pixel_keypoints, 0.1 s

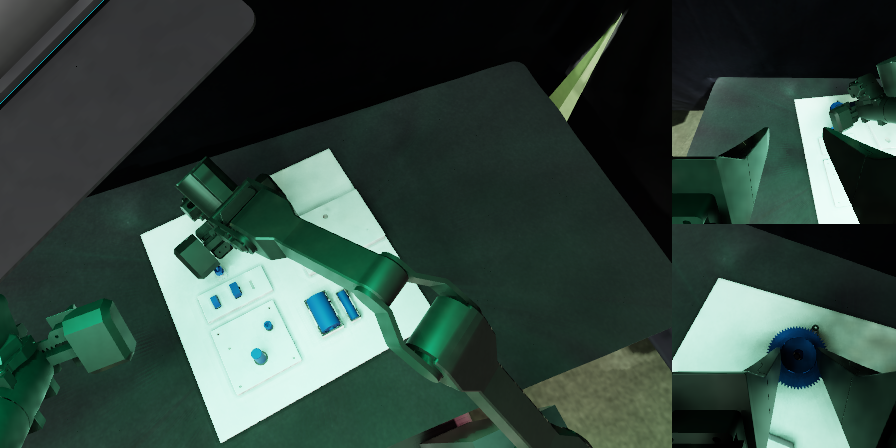R -188 3 787, -40 1 92, 68 -67 30, 28. L -303 105 485, -25 -35 90, 93 -34 13, 50. Camera 757, -2 -43 -90

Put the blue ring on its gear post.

R405503503386509508394497497 L167768500244632499180667500
